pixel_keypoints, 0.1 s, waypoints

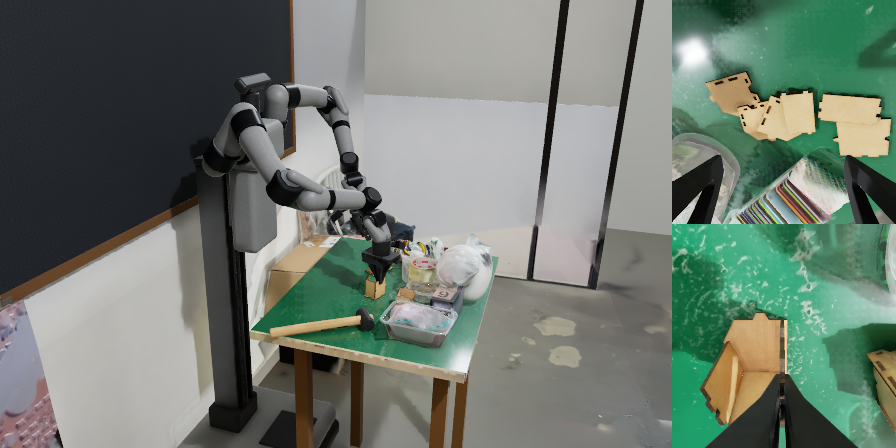R 133 171 1800, -1 94 34, 79 21 -57, 2. L 102 38 2018, 20 97 17, -16 -14 98, 76. Camera 832, 0 -94 -34

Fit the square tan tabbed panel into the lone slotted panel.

R544525499542580497545581500 L524466500525513504535521501
